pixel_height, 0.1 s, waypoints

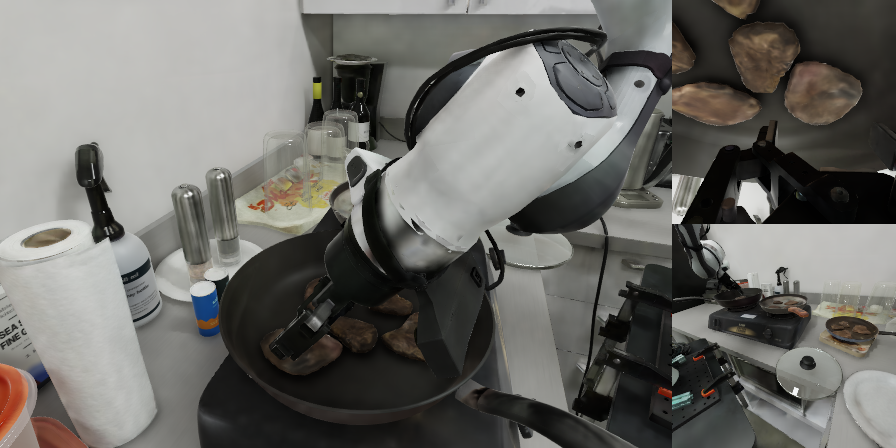R -39 302 322, -52 82 25, -44 0 -90, 81. Camera 481, 0 48 88, 100 -1 0

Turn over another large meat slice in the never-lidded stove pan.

R296344148501502502499
